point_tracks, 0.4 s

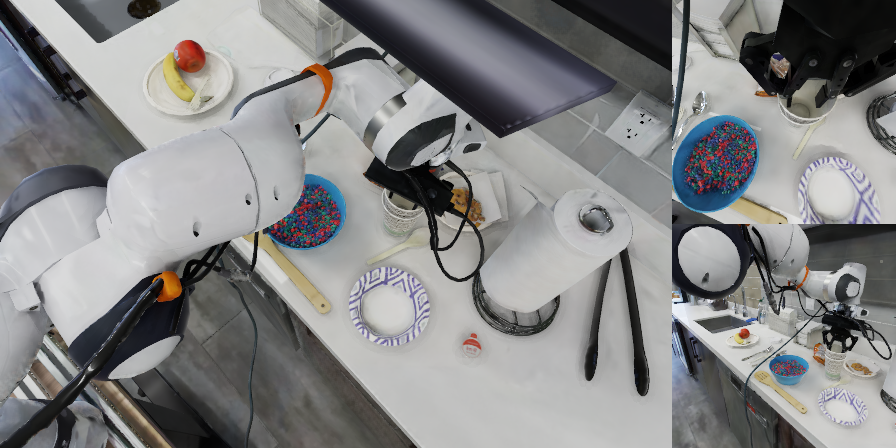R 132 -49 870, -8 47 88, 86 48 -18, 47. Camera 876, 0 -45 -89
0: (419.7, 161.8, 0.764)
1: (389.4, 190.5, 0.876)
2: (420.4, 206.9, 0.864)

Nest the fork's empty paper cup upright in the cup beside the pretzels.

0: (419.1, 163.5, 0.767)
1: (389.9, 192.1, 0.880)
2: (421.3, 208.4, 0.866)
